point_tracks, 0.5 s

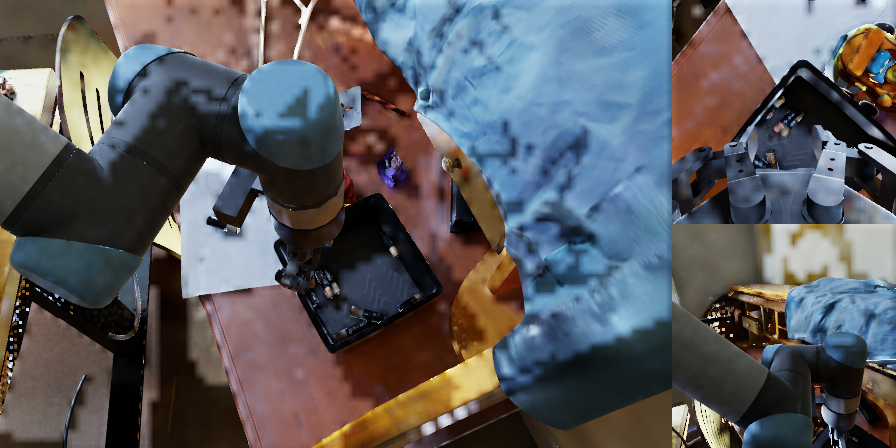R -26 41 654, 2 44 90, 36 -84 41, 50. Camera 704, 0 -46 -89
0: (307.8, 212.1, 0.547)
1: (303.7, 283.2, 0.640)
2: (325.3, 233.6, 0.668)

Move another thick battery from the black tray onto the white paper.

0: (359.0, 242.7, 0.557)
1: (339.6, 306.5, 0.650)
2: (369.1, 261.6, 0.677)
